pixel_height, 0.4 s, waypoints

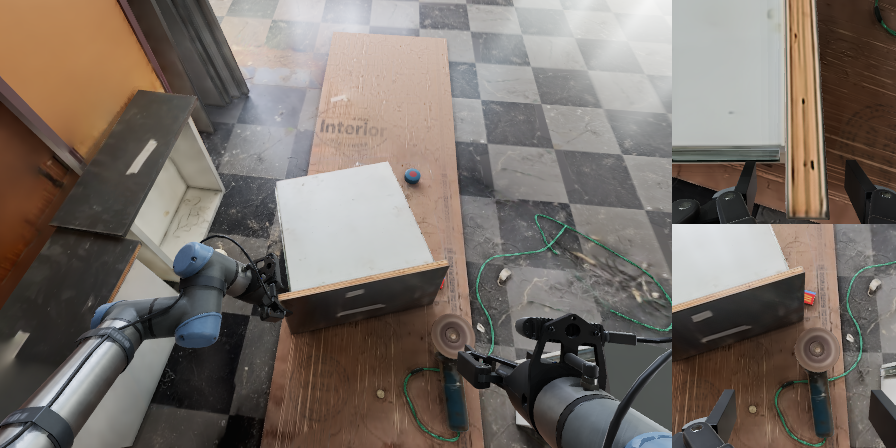R 247 548 83, 4 88 47, 99 1 -10, 88. L -130 874 262, 52 86 -2, 21 -15 -97, 61. Camera 1091, 0 87 50, 100 0 0

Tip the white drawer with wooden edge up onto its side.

L292302217500501500499
